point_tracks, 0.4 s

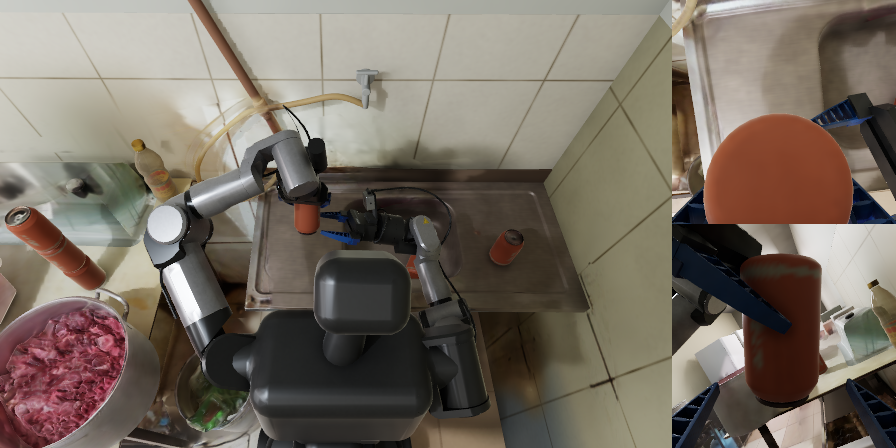R -37 0 1065, -96 -11 -26, -18 -46 87, 100. L -76 -51 1035, 3 23 97, 100 8 -5, 69. Camera 1264, 0 -55 -84
0: (363.6, 228.6, 1.096)
1: (325.9, 234.6, 1.013)
2: (319.2, 214.3, 1.117)
10: (302.6, 190.8, 0.918)
11: (324.1, 206.2, 1.033)
12: (291.1, 203.4, 1.037)

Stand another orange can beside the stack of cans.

0: (363.6, 228.6, 1.096)
1: (325.9, 234.7, 1.013)
2: (319.2, 214.3, 1.117)
10: (281.5, 177.1, 0.861)
11: (304.0, 186.7, 0.979)
12: (276.2, 186.3, 0.982)
